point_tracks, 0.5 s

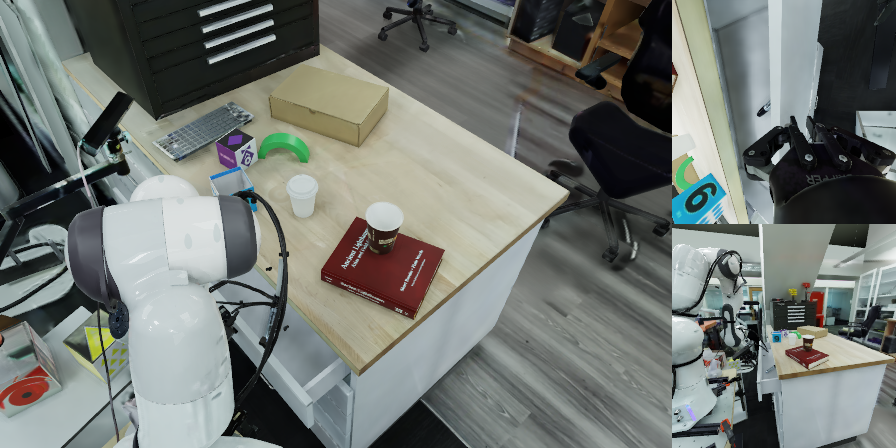R -259 265 1228, 40 27 87, -62 78 4, 24. Camera 1017, 0 -66 -75
0: (196.7, 329.7, 1.123)
1: (234.2, 327.0, 1.227)
2: (223.1, 341.2, 1.228)

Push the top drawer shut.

0: (222.9, 310.4, 1.175)
1: (260.3, 304.2, 1.274)
2: (250.8, 318.3, 1.281)
